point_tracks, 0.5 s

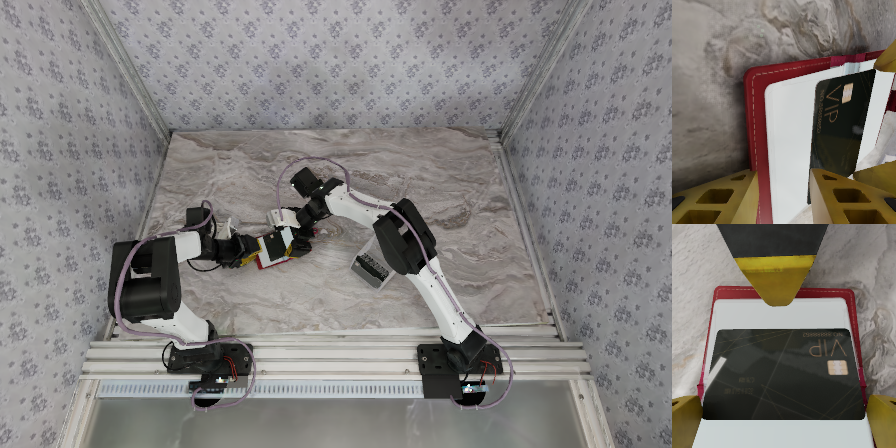R -147 45 1040, -66 58 48, -36 -80 48, 84. L -222 80 1033, 66 11 74, 65 -59 -49, 24. Camera 955, 0 -50 -87
0: (310.7, 214.8, 0.983)
1: (289.4, 255.6, 1.016)
2: (278.6, 225.1, 1.065)
10: (217.8, 250.1, 0.944)
11: (260.6, 248.3, 1.022)
12: (252.2, 256.8, 1.043)

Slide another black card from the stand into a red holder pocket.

0: (305.9, 217.6, 0.984)
1: (284.7, 257.9, 1.018)
2: (274.3, 228.1, 1.066)
10: (217.7, 251.8, 0.946)
11: (259.9, 250.8, 1.027)
12: (251.1, 259.2, 1.047)
